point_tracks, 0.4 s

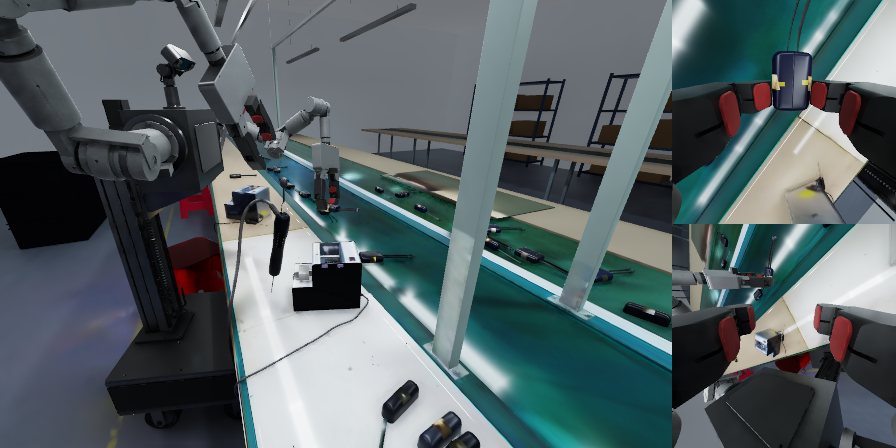R -232 -236 914, 16 52 84, -15 85 -50, 106. L -35 -76 1333, 4 100 9, -51 10 -85, 39. Camera 527, 0 -92 -38
0: (248.1, 119.5, 0.813)
1: (269.1, 136.7, 0.946)
2: (258.4, 165.1, 0.882)
10: (327.5, 182.0, 1.323)
11: (325.2, 208.2, 1.308)
12: (331.9, 207.6, 1.358)

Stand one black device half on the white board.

0: (270.7, 127.9, 0.919)
1: (285.2, 141.5, 1.053)
2: (277.4, 167.7, 0.992)
10: (312.1, 167.2, 1.314)
11: (309.4, 190.1, 1.265)
12: (313.7, 193.5, 1.309)
